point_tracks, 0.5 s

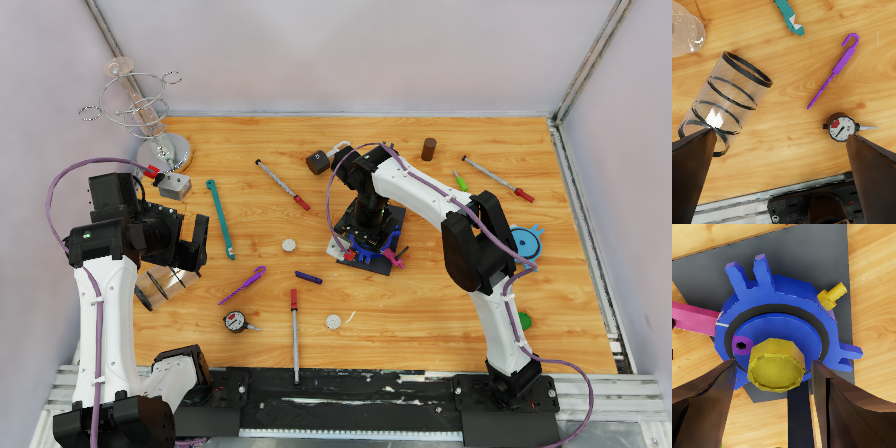R 81 16 1028, -5 60 79, -85 -44 28, 56. L -296 49 854, 18 -6 98, 96 23 -16, 93. Camera 962, -2 -50 -86
0: (378.1, 196.7, 0.932)
1: (386.0, 238.4, 1.017)
2: (357.0, 223.7, 1.038)
10: (142.1, 258.5, 0.737)
11: (207.3, 256.8, 0.845)
12: (153.3, 242.8, 0.863)

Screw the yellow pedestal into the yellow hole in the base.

0: (377.7, 195.8, 0.931)
1: (384.6, 237.1, 1.017)
2: (357.0, 222.9, 1.037)
10: (142.3, 258.4, 0.737)
11: (207.4, 256.8, 0.846)
12: (153.3, 242.9, 0.863)
